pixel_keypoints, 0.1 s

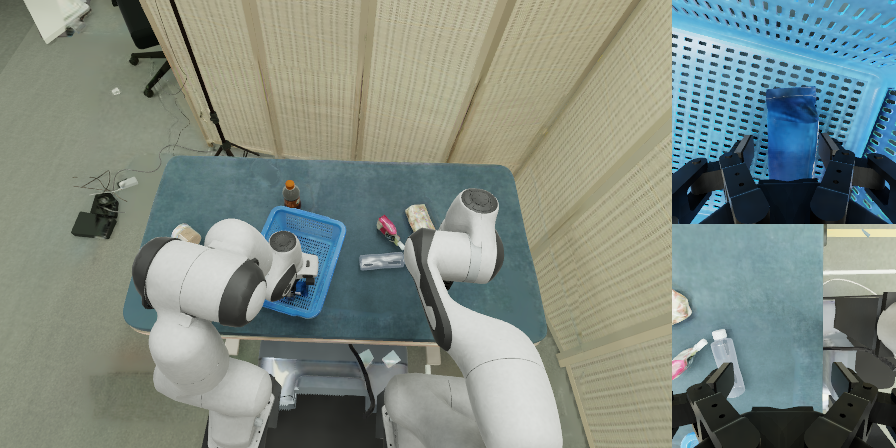R 269 120 1026, -2 51 86, -8 86 -51, 85. L -143 204 1287, -2 49 87, -2 87 -49, 59. Camera 1255, 2 -48 -88

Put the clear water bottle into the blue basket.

L454571498456611497458573500
